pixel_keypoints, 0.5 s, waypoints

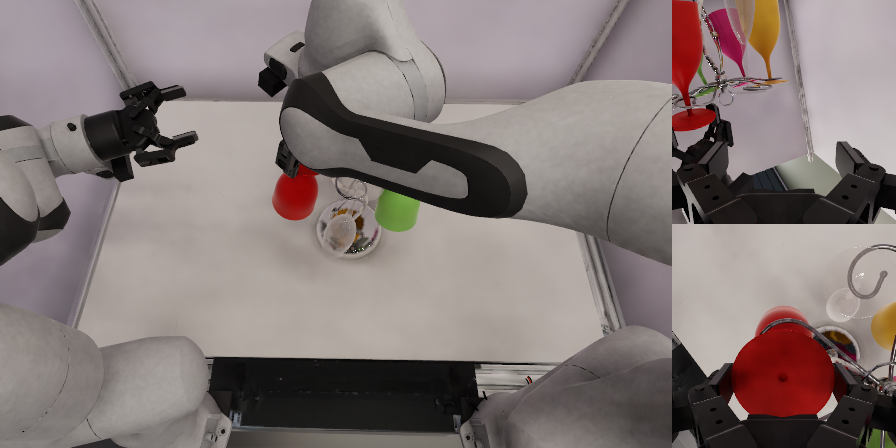R -45 -109 736, -22 39 89, 63 -64 44, 73. L -252 -187 778, 95 -31 11, -32 -90 30, 85. Camera 947, -1 -50 -87

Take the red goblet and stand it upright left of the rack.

R485313497461408500474374482 L282366500
